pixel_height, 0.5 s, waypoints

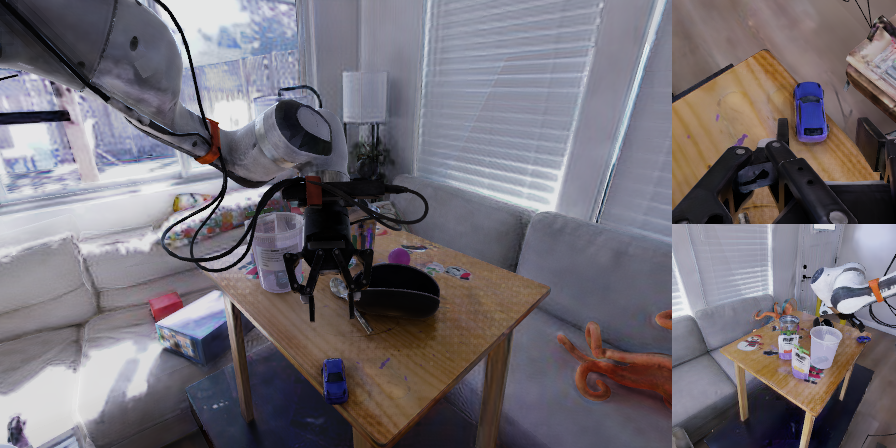R -13 318 414, 5 71 -70, -100 1 -6, 54. Camera 400, -1 39 92, 100 2 0

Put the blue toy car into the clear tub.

R332343038499496500501
